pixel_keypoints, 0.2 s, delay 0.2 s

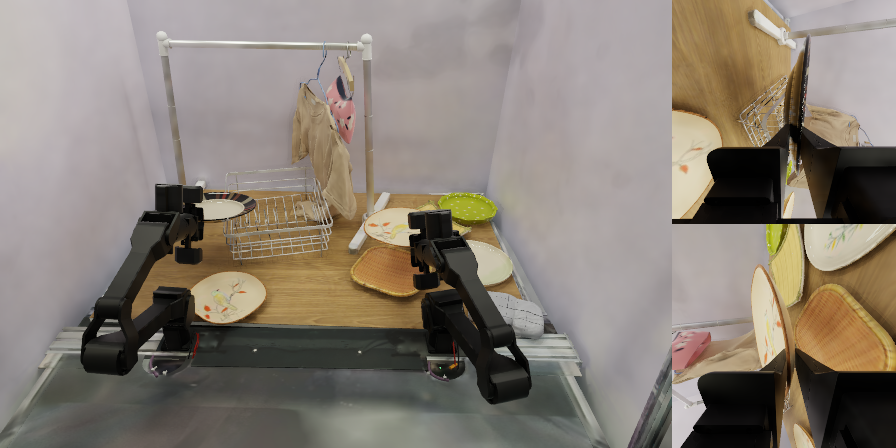R 196 56 1218, -19 -9 98, 10 99 11, 6. L -341 -8 1214, 11 -13 98, 5 -99 -14, 5. Camera 822, 0 -85 -52

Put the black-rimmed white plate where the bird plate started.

R595543500577527500577537499 L367511481405500467404511468
